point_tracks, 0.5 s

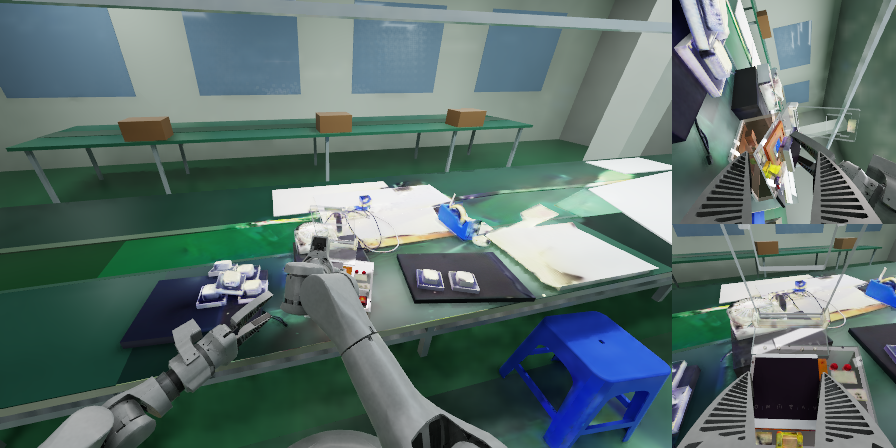R -26 139 809, 10 9 99, 99 8 -11, 87. L -185 222 722, 59 -40 70, 18 -78 -60, 85. Base. Camera 685, 1 -87 -50
0: (321.2, 274.3, 0.690)
1: (309.8, 268.8, 0.815)
2: (345.2, 272.3, 0.803)
10: (227.2, 338.7, 0.638)
11: (267.0, 295.0, 0.691)
12: (266.0, 318.5, 0.753)
base: (0.000, 0.000, 0.000)

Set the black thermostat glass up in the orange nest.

0: (322.4, 273.6, 0.691)
1: (313.0, 268.3, 0.815)
2: (344.8, 271.7, 0.804)
10: (226.9, 338.8, 0.638)
11: (266.7, 295.0, 0.690)
12: (265.7, 318.8, 0.754)
